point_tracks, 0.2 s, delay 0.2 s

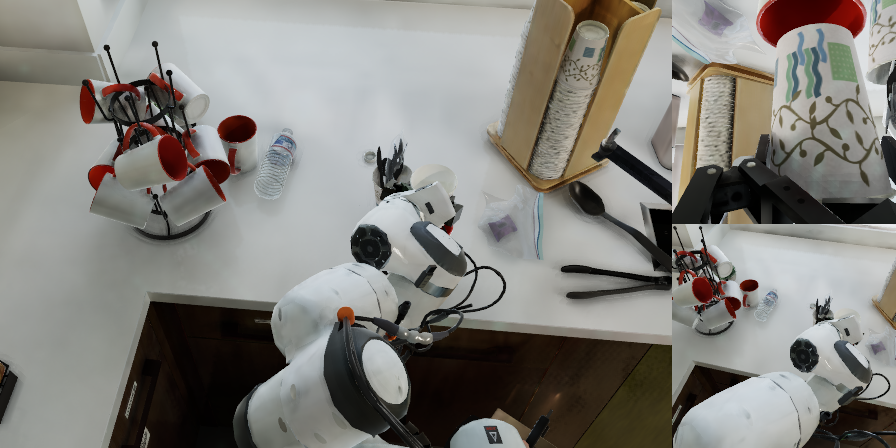R 184 -60 1343, 39 -28 88, -89 -37 28, 81. Camera 1245, 0 -60 -80
0: (413.4, 209.2, 1.238)
1: (456.3, 202.4, 1.329)
2: (407.7, 183.8, 1.358)

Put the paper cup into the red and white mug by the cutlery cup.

0: (413.1, 221.0, 1.265)
1: (455.6, 213.3, 1.356)
2: (407.9, 194.6, 1.384)
